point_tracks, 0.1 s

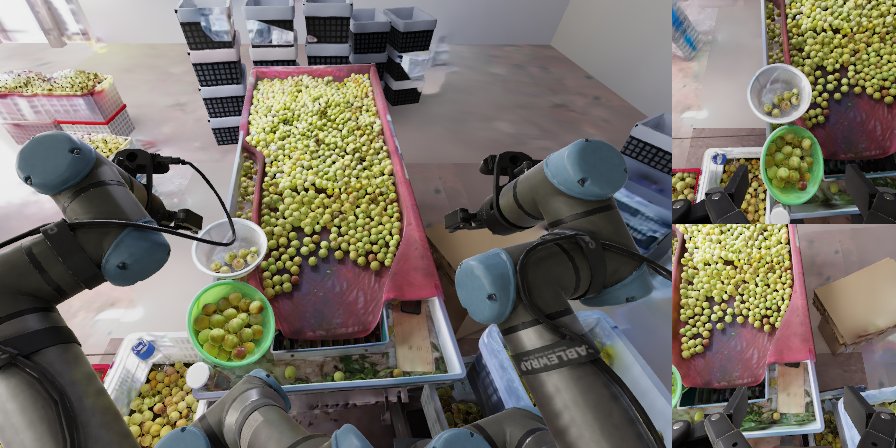R 283 11 684, -4 23 97, 100 4 3, 88. L -332 11 674, -1 26 97, 100 1 1, 88. Camera 1083, 2 -68 -73
0: (502.4, 214.1, 0.567)
1: (446.2, 228.2, 0.682)
2: (496.9, 230.2, 0.686)
10: (142.0, 212.7, 0.558)
11: (200.9, 229.7, 0.675)
12: (148.4, 229.4, 0.673)

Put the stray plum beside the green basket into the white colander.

10: (145.3, 215.8, 0.562)
11: (194.7, 232.5, 0.678)
12: (159.4, 232.2, 0.678)
